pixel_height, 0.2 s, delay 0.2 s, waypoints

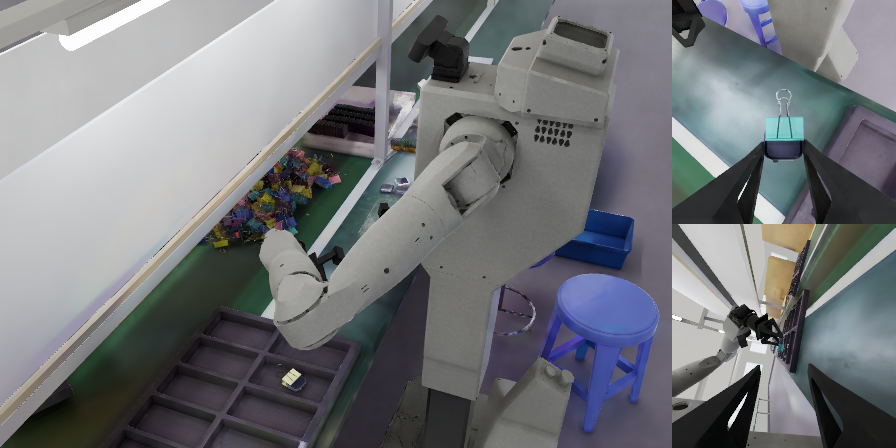R 118 1186 1645, -81 3 -58, -12 97 23, 56. L -26 1196 1447, 51 83 23, 19 15 -97, 45. Camera 1304, 0 56 83, 100 0 0

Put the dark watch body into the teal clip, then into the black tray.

R378242118500500501501 L315309096492521502455
